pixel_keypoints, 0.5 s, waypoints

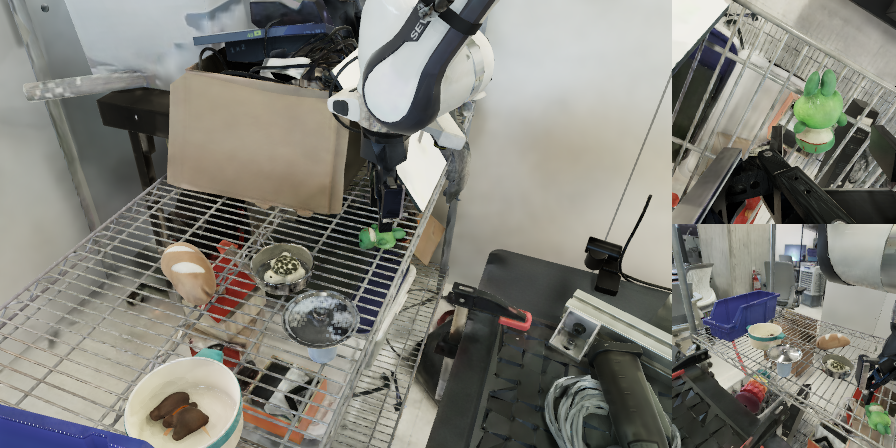R 73 -14 850, 0 80 60, 13 60 -79, 66. Camera 564, 0 -80 -61

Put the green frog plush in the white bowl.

R547427534538494532549543530
